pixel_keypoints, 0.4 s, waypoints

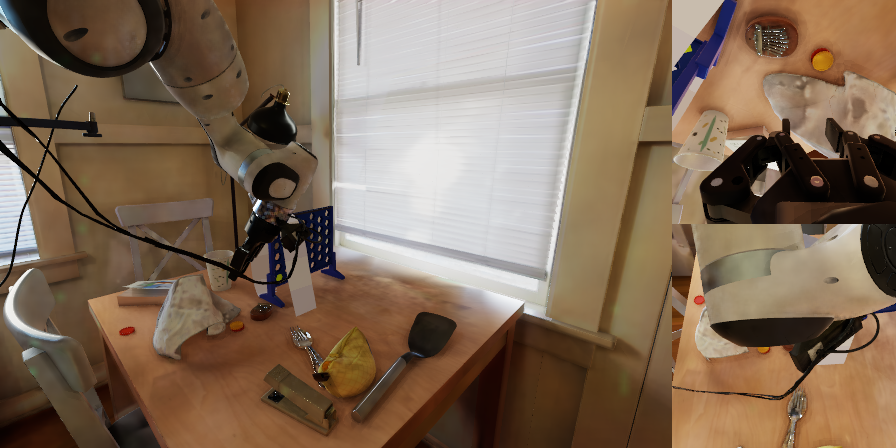R -242 119 810, -51 81 27, -17 21 -96, 44. Camera 434, 0 -97 -23

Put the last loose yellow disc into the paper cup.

R438562479412604474402620481
